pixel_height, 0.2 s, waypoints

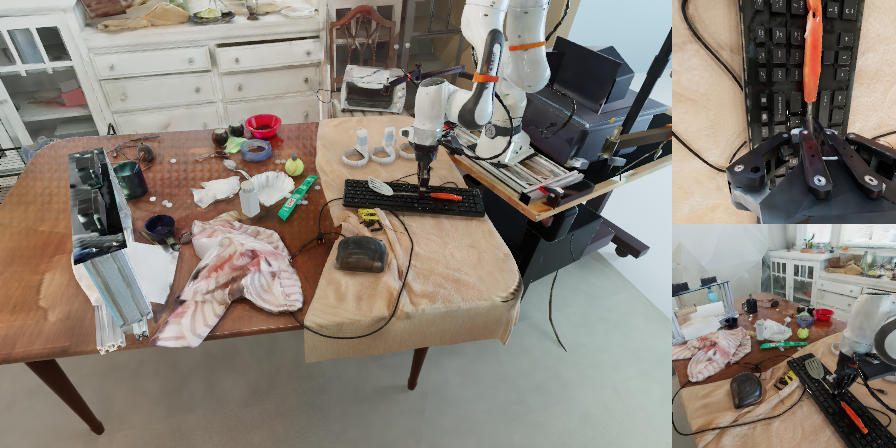R 281 832 1083, 1 98 -21, -8 -21 -97, 5. Camera 877, 1 67 74, 100 -1 0

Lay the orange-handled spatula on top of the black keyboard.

R421192046500500500521
